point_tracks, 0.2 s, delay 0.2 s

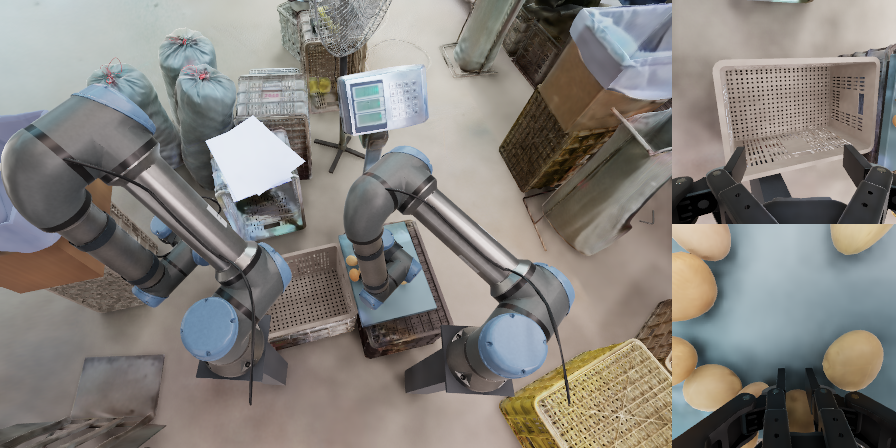R 131 196 1420, -6 48 87, 12 87 -47, 20. L -368 120 1202, 28 39 87, 93 -33 -16, 87. Camera 1708, 1 -47 -88
0: (373.1, 261.1, 1.315)
1: (367.8, 268.1, 1.429)
2: (369.4, 277.4, 1.410)
10: (206.7, 247.5, 1.097)
11: (242.1, 254.3, 1.193)
12: (214.2, 264.1, 1.210)

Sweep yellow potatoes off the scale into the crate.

0: (365.5, 261.8, 1.313)
1: (360.8, 268.7, 1.427)
2: (362.3, 278.0, 1.409)
10: (206.7, 247.5, 1.097)
11: (242.0, 254.3, 1.194)
12: (214.1, 264.1, 1.210)
